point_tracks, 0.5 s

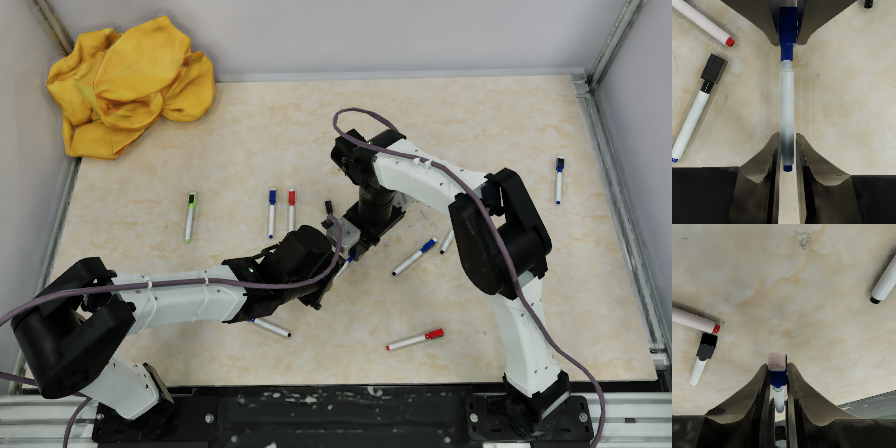R 40 49 1027, -2 54 84, 72 59 -37, 11. L -18 102 996, 49 -11 86, 73 58 -35, 8. Camera 975, -3 -48 -87
0: (361.3, 214.2, 0.927)
1: (351.6, 245.5, 1.033)
2: (364.0, 255.6, 1.022)
10: (288.1, 295.4, 0.892)
11: (331.7, 285.7, 0.991)
12: (320.3, 276.0, 1.001)

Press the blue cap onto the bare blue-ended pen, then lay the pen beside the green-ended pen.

0: (354.3, 221.4, 0.919)
1: (343.7, 258.3, 1.018)
2: (352.0, 264.6, 1.011)
10: (293.3, 287.5, 0.887)
11: (338.7, 271.5, 0.981)
12: (330.4, 264.7, 0.989)
